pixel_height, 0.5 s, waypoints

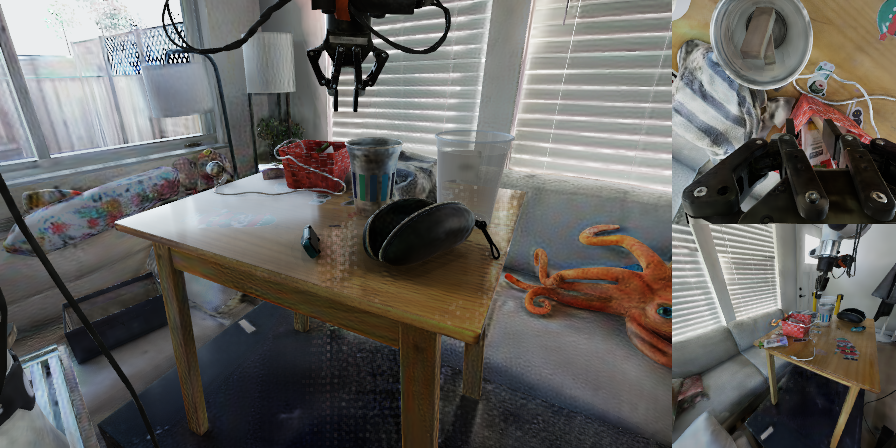R 16 50 676, -5 98 17, -100 -4 -6, 31. Camera 230, -1 38 92, 100 2 0

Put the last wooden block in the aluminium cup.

R309127125466425510499
